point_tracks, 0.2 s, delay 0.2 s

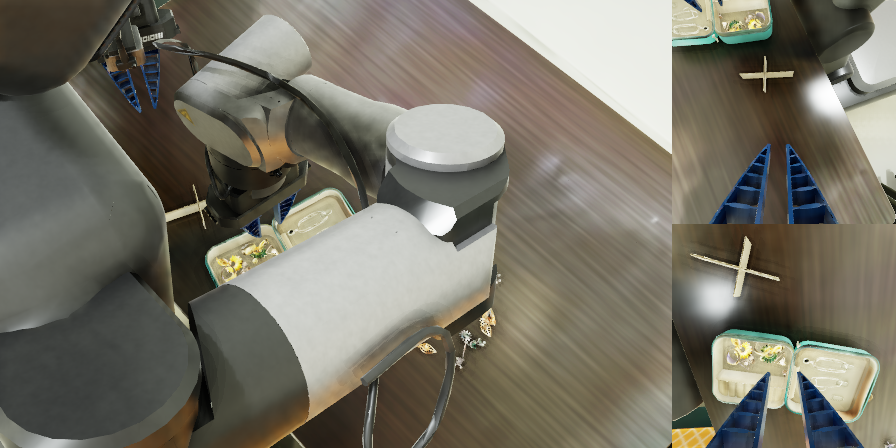R -81 1 994, 0 45 89, 79 -54 28, 26. L -240 -156 1035, 16 82 55, -95 28 -15, 15. Camera 955, 0 -45 -89
0: (260.7, 174.4, 0.887)
1: (252.9, 235.0, 0.987)
2: (284.0, 214.2, 1.000)
10: (115.5, 7.3, 0.969)
11: (130.8, 103.1, 1.032)
12: (158.3, 95.9, 1.038)

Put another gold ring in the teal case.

0: (310.9, 168.9, 0.888)
1: (300.6, 235.0, 0.986)
2: (326.1, 205.3, 1.004)
10: (115.5, 7.3, 0.969)
11: (130.5, 103.3, 1.032)
12: (158.6, 95.9, 1.038)
